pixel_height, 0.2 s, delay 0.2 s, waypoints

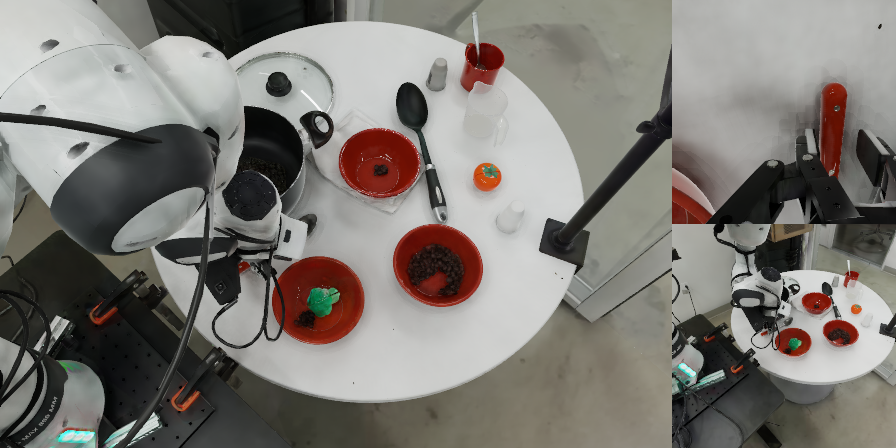R -162 928 405, -15 98 16, -56 -21 80, 35. Camera 950, 0 89 46, 100 0 0

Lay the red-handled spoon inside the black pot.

R254258016501498496499
